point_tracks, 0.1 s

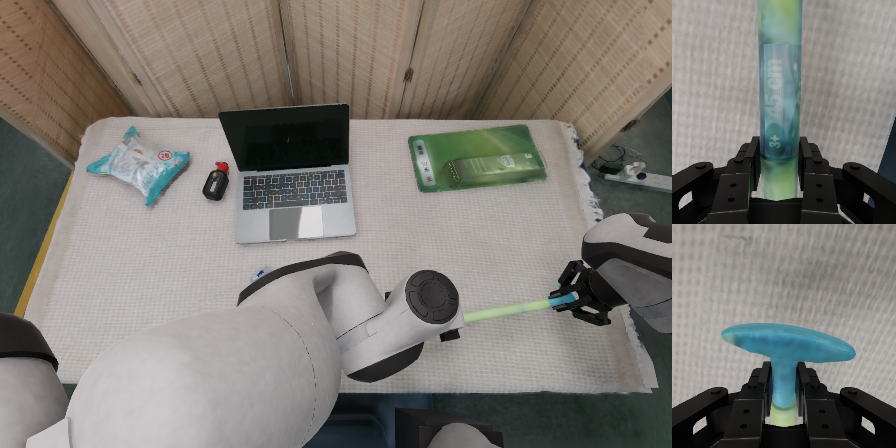R 474 162 758, -23 43 88, 17 90 -39, 16. L 118 220 740, 0 40 92, 17 90 -40, 24. Camera 855, -1 -40 -92
0: (611.5, 285.0, 0.653)
1: (556.9, 292.5, 0.765)
2: (564.0, 309.2, 0.751)
10: (403.5, 321.8, 0.630)
11: (396.1, 341.7, 0.731)
12: (391.0, 319.9, 0.748)

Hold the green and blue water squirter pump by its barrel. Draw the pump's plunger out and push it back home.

0: (608.9, 285.9, 0.652)
1: (556.1, 296.8, 0.762)
2: (560.1, 306.3, 0.754)
10: (403.1, 321.6, 0.630)
11: (394.3, 335.5, 0.736)
12: (392.0, 325.6, 0.744)
